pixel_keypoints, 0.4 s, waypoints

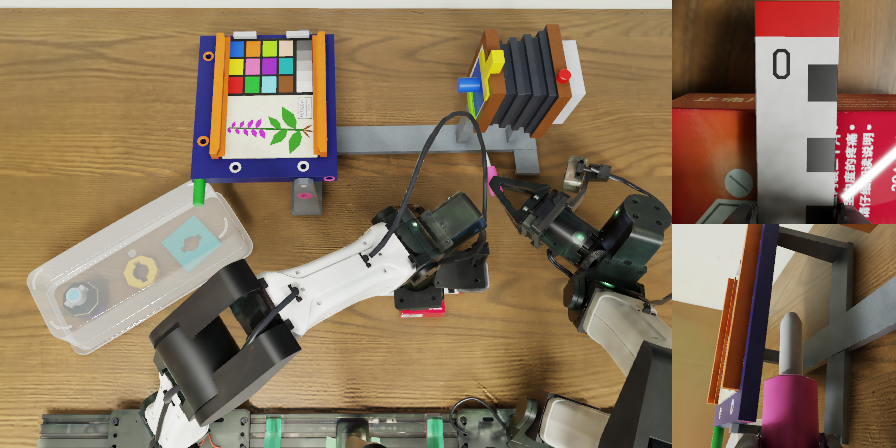R 232 -52 792, -70 -60 39, 32 23 92, 16. L 131 94 857, 25 31 92, 3 94 -33, 22. Camera 890, 1 -33 -94

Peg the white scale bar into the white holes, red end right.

R736522500662442509664448491 L572527408586573423585544418
